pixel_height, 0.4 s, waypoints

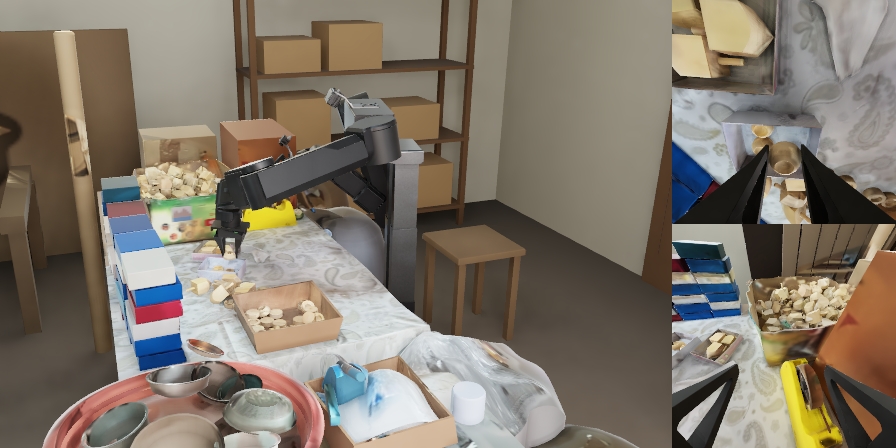R -216 620 2173, -93 37 -8, -10 -3 99, 99. L -306 754 1821, -6 100 1, 99 7 -8, 35. Base. Camera 816, 0 34 94, 100 0 0

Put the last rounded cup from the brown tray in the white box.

R271175196500500500500 L231262034504501497494
